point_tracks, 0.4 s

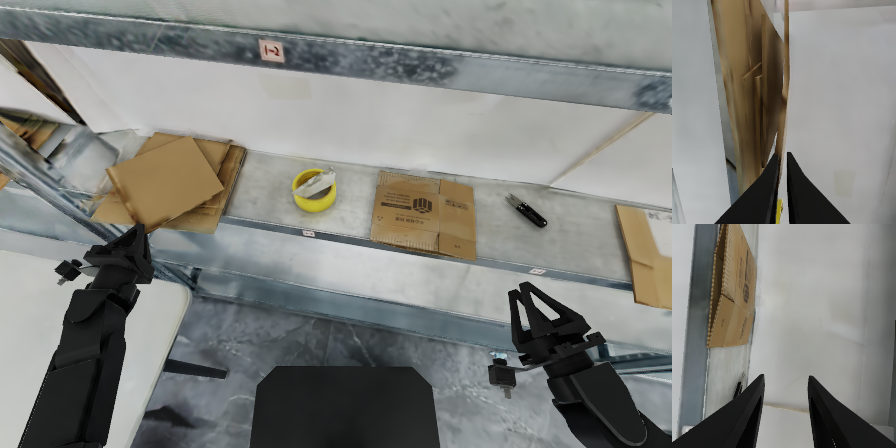R 282 106 453, -28 -82 50, -4 -51 -86, 33. L -381 12 580, 2 -81 59, 0 -59 -81, 6. Base. Camera 565, 0 -49 -87
0: (576.4, 379.2, 0.392)
1: (513.7, 299.0, 0.476)
2: (531.1, 288.1, 0.430)
10: (111.2, 288.1, 0.509)
11: (135.9, 226.4, 0.569)
12: (143.0, 234.0, 0.590)
base: (0.000, 0.000, 0.000)

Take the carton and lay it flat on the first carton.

0: (564.0, 375.3, 0.394)
1: (502.0, 296.4, 0.476)
2: (518.8, 285.3, 0.429)
10: (107.3, 290.5, 0.502)
11: (132.1, 227.5, 0.561)
12: (138.1, 233.2, 0.577)
